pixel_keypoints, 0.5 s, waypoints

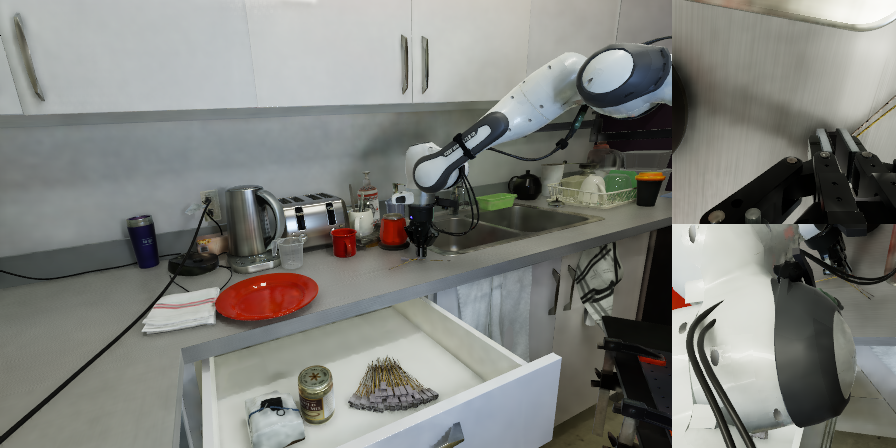R 272 96 1035, 7 97 24, 53 17 -83, 11. Camera 383, -7 -97 -24

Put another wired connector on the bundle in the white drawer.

R583479497581532493586534502
